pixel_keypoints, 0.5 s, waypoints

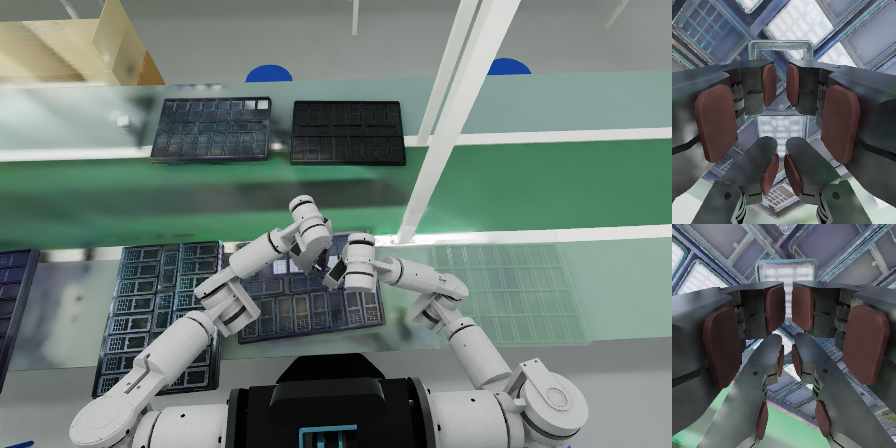R -6 193 1263, -15 35 93, -63 69 -36, 20. L -61 165 1299, 6 48 87, 62 -70 35, 31. Camera 1288, 1 -45 -89

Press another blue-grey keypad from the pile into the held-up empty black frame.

R504571509503574510495589507 L480547500491554504476580496
